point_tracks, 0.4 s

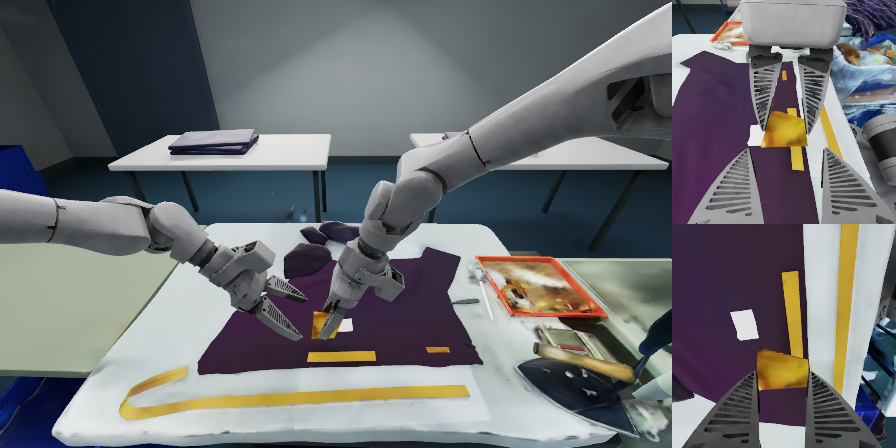R -23 226 634, -37 75 54, -11 55 -83, 64. L -87 213 628, 69 62 38, -2 54 -84, 92. Base. Camera 647, -1 -84 -54
0: (346.2, 288.7, 0.569)
1: (328.5, 306.4, 0.669)
2: (323.5, 336.6, 0.600)
10: (257.4, 288.8, 0.582)
11: (295.2, 337.8, 0.581)
12: (301.7, 297.5, 0.675)
base: (0.000, 0.000, 0.000)

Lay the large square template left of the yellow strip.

0: (346.0, 289.7, 0.567)
1: (328.2, 307.9, 0.666)
2: (323.4, 337.2, 0.599)
10: (257.4, 288.7, 0.582)
11: (295.2, 337.9, 0.580)
12: (301.7, 297.3, 0.676)
